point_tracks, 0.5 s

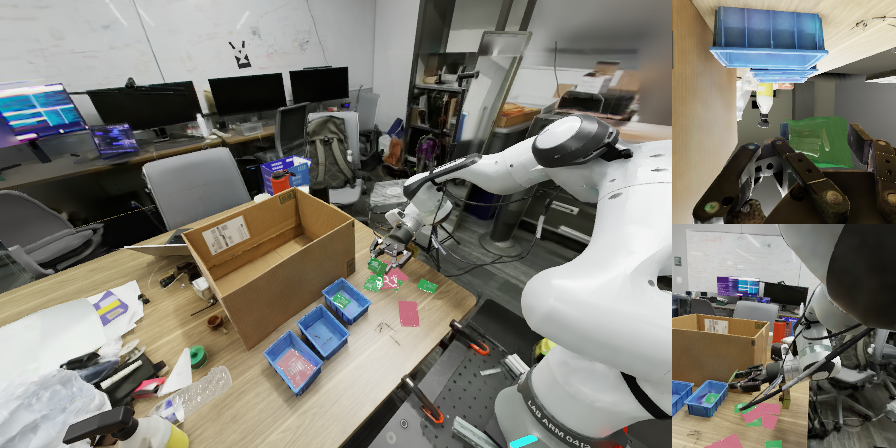R 138 141 803, -61 67 -42, 76 35 -55, 55. Camera 738, -5 -81 -59
0: (396.9, 241.4, 0.853)
1: (368.6, 262.2, 0.824)
2: (388.2, 272.4, 0.782)

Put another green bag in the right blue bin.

0: (384.2, 237.6, 0.793)
1: (364.3, 268.9, 0.805)
2: (373.2, 273.9, 0.784)
